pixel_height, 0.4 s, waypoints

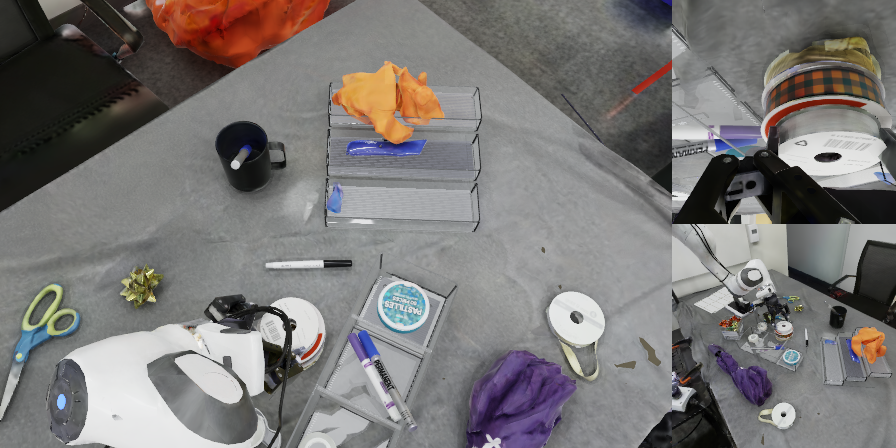R -72 744 206, 45 80 39, -65 0 76, 74. Camera 804, 0 89 45, 100 0 0

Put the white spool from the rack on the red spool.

R283332060500500500514
